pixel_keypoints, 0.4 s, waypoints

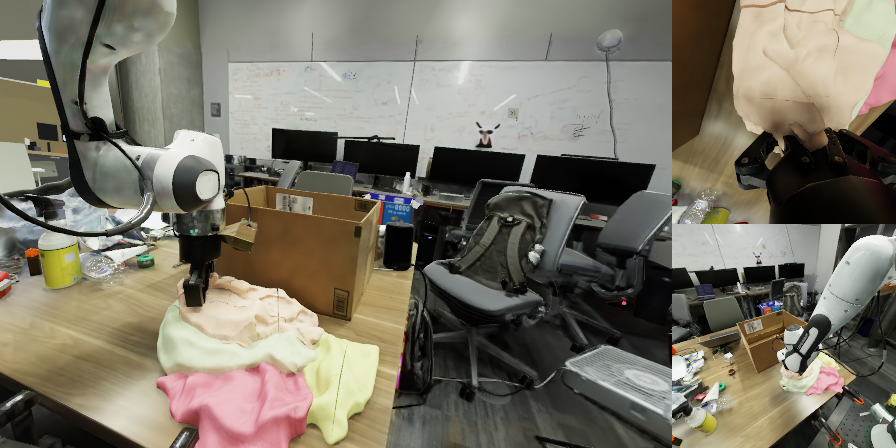R -277 175 571, -9 97 24, 20 25 -95, 41. Camera 412, 8 -97 -25

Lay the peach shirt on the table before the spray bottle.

R368545501371622470368630538
